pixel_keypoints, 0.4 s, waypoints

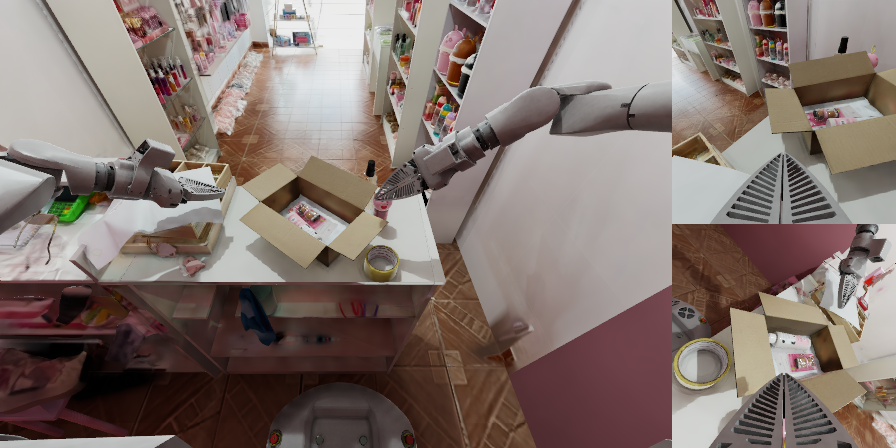R 110 -68 671, -73 41 54, -48 -88 2, 0. L -314 -84 734, 56 3 83, 64 61 -46, 0. Base. Head 0 48. Camera 624, 0 -68 -74

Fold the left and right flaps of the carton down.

R618452527571487512569477521 L338444500386457500383451500 B500500500 E500500
